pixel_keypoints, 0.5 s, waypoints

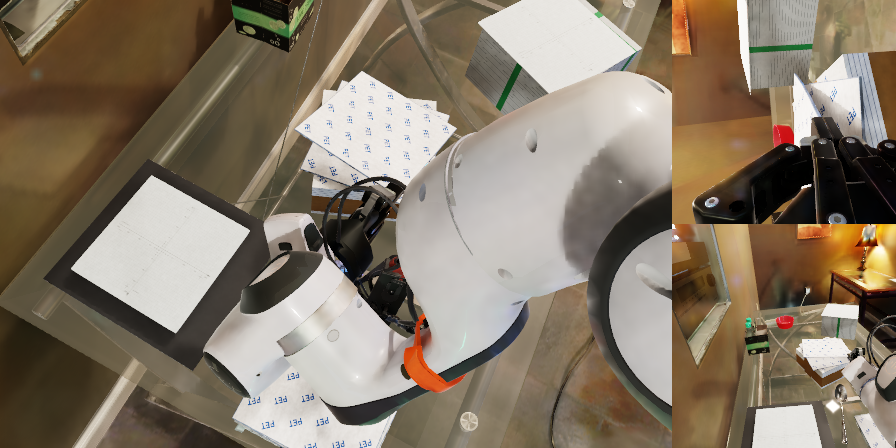R 79 -44 793, 56 -58 59, -20 60 77, 3. Camera 801, 6 -45 -89

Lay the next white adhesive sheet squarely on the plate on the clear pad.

R520500424572413434567427430
